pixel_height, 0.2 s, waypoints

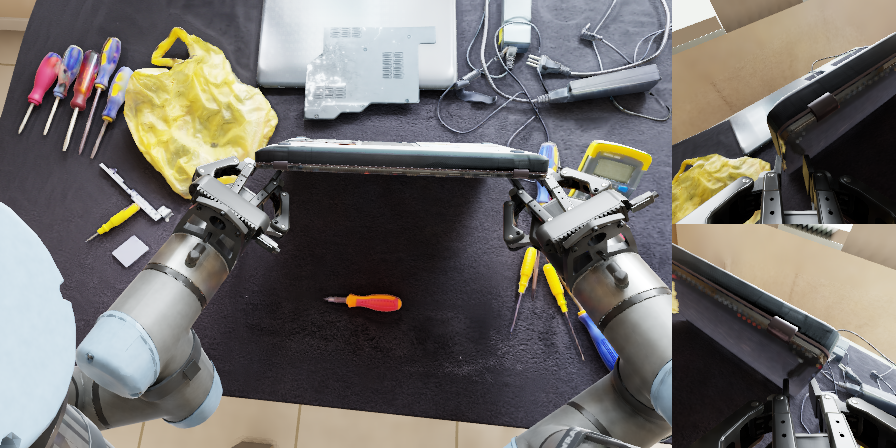R 218 578 247, -27 41 87, 85 -32 42, 24. L -113 577 267, 37 41 84, 80 33 -51, 25. Camera 702, -4 95 30, 100 4 0

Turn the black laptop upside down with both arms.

R520175125501498501482 L272165127501501500480
